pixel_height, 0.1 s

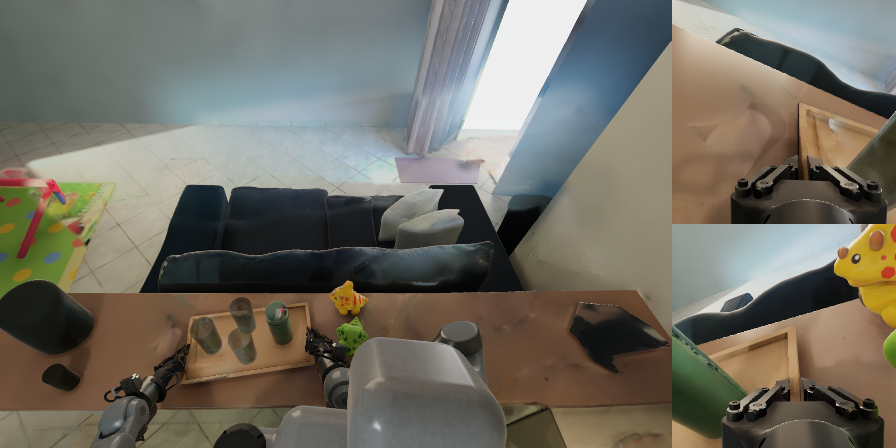R -63 1079 453, -35 55 76, 91 40 13, 13. L -468 1076 388, 8 53 84, 91 -39 16, 12. Camera 1104, 2 75 66, 100 -3 0

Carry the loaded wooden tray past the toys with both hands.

R309328026502500501487 L189346026501501498488
